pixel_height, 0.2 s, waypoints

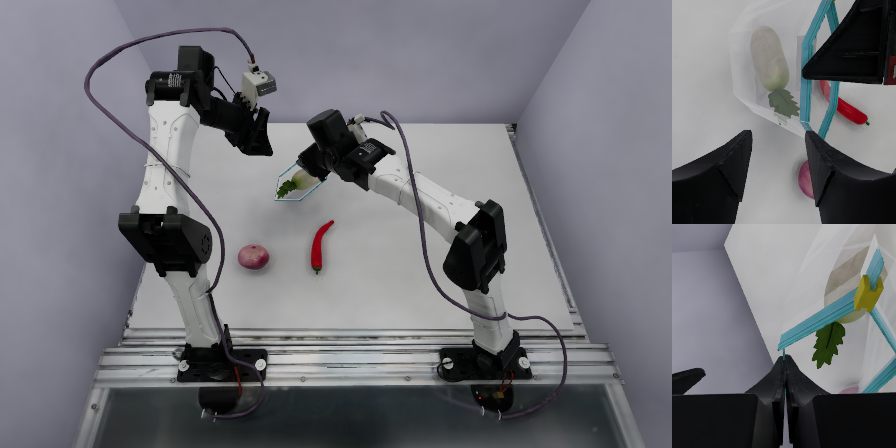R -82 632 549, -39 60 70, 54 76 -36, 1. L -164 575 546, 65 67 34, 57 -14 -81, 45. Camera 856, 0 86 50, 100 0 0

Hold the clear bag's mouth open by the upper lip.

R302159226500500500499 L264144281500500500501
